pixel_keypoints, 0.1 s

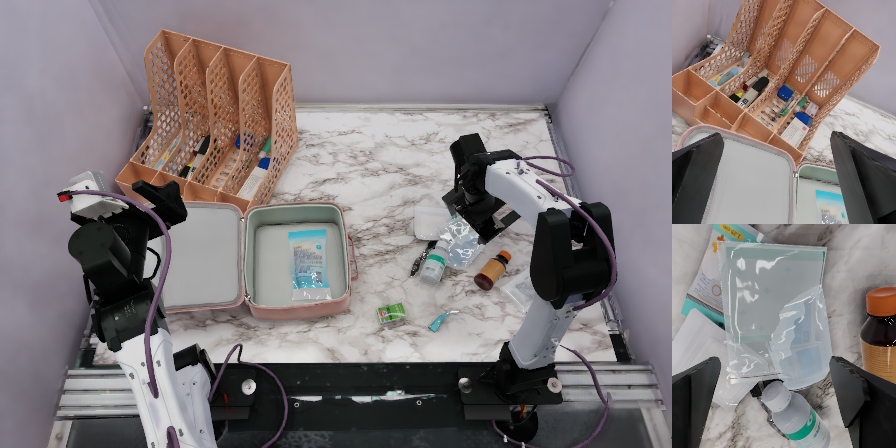R 307 -3 1041, 35 31 89, 54 70 -46, 88. L -320 -50 785, -13 -83 54, 91 -32 -27, 89. Camera 968, 1 -50 -87

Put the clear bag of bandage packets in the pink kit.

R635463512627461511657518510 L309546500
